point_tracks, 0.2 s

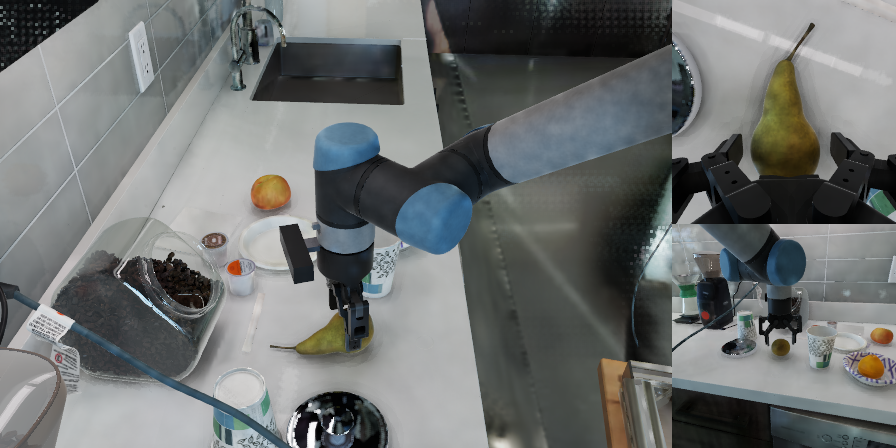R 12 142 865, 0 81 58, -26 -56 78, 78. Camera 666, 0 -81 -58
0: (345.0, 258.0, 0.796)
1: (354.4, 348.0, 0.827)
2: (335.5, 300.8, 0.904)

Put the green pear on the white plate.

0: (345.3, 264.3, 0.801)
1: (355.1, 353.4, 0.832)
2: (336.2, 306.2, 0.909)
